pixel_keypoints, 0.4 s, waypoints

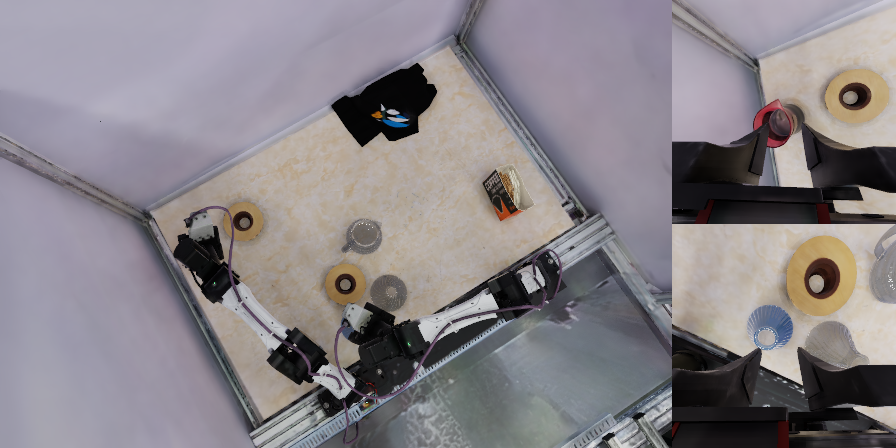R 90 283 1339, -49 -14 86, 46 -88 12, 59. L -377 60 1304, -44 -48 76, 90 -26 36, 50. Camera 1441, 0 -20 -98

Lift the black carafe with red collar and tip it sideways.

R563659449524666440541625457 L375567521375529520354538524
